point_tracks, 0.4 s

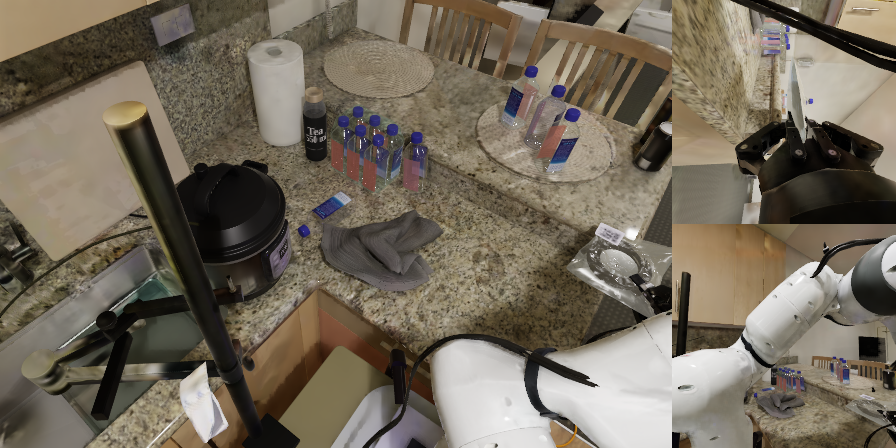R 620 123 895, -35 -73 59, 1 -63 -78, 17. Camera 890, 0 -66 -75
0: (681.5, 333.9, 0.824)
1: (629.2, 287.8, 0.909)
2: (639.0, 278.4, 0.880)

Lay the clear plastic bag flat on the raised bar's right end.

0: (643.0, 296.3, 0.829)
1: (621.4, 250.5, 0.915)
2: (626.2, 244.6, 0.900)
